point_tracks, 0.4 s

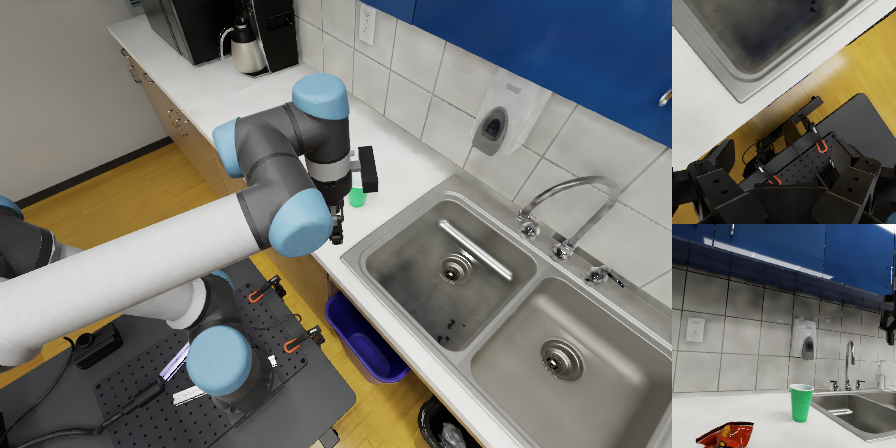R 1 -1 678, 8 62 78, 5 78 -62, 83. Camera 1036, 0 -59 -81
0: (331.2, 181.6, 0.584)
1: (335.3, 204.8, 0.709)
2: (337.6, 243.8, 0.646)

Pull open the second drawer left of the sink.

0: (265.5, 161.5, 0.690)
1: (284.4, 189.7, 0.806)
2: (293.3, 211.3, 0.746)
